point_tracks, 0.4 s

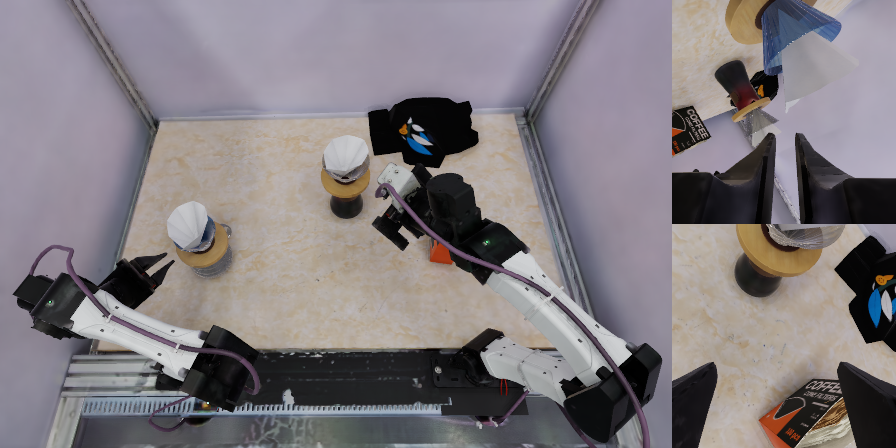R 130 -34 834, -50 -36 79, 60 -80 1, 91. L -337 76 799, 18 -29 94, -64 -76 -11, 14. Camera 955, -4 -49 -87
0: (441.2, 228.8, 0.739)
1: (383.6, 228.9, 0.833)
2: (416.0, 185.4, 0.835)
10: (121.8, 289.9, 0.686)
11: (157.2, 256.3, 0.797)
12: (169.1, 269.3, 0.801)

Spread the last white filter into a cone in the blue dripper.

done
